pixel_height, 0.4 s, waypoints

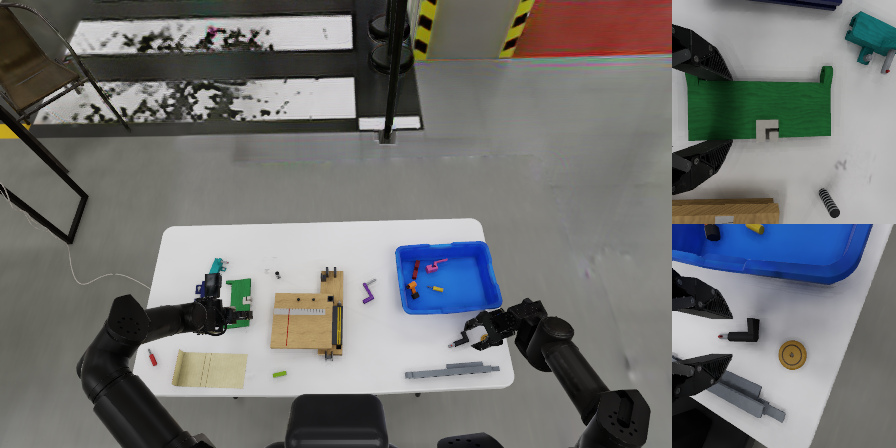R 387 1263 311, -28 96 0, 34 9 -94, 41. L -352 1325 396, 15 95 27, 98 -17 6, 67. Camera 1339, -2 87 49, 100 2 0

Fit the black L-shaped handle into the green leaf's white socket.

R461341018500500500500 L239317014500500500459
